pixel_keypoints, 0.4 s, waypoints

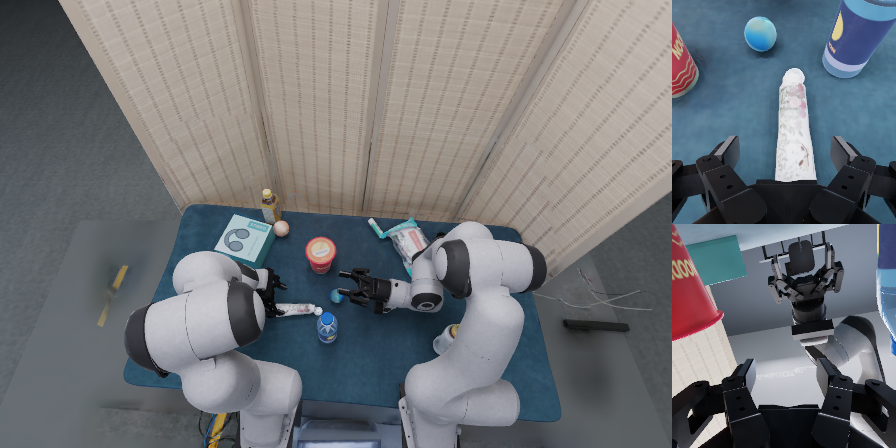R 21 192 1157, -97 -21 -9, -9 72 -69, 55. L -181 263 1216, 58 43 68, -1 85 -53, 80. Camera 1253, 1 -52 -85

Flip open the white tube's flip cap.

R542598500507571503506604496 L417598465443637464446589469
